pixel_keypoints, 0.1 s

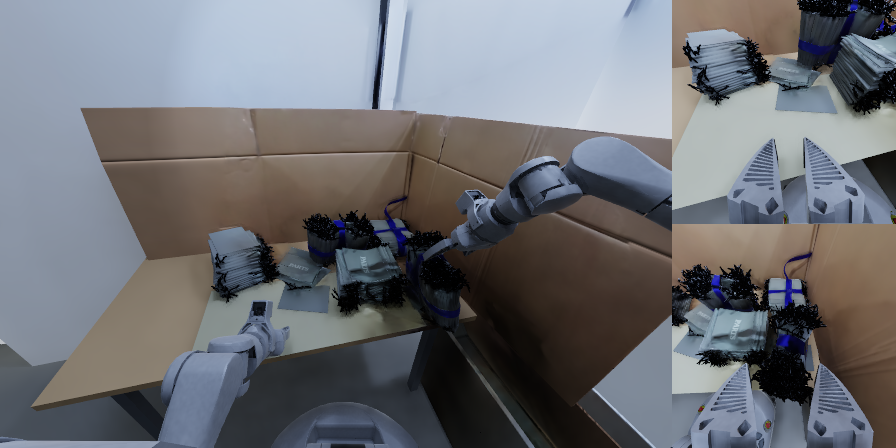R 329 92 695, -8 48 88, 99 -9 14, 119. L -178 323 705, 0 28 96, 100 -1 1, 49. Base. Camera 705, 0 -86 -51

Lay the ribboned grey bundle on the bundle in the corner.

R632520500589549501629542499 L430670500455658500429659500 B508504496
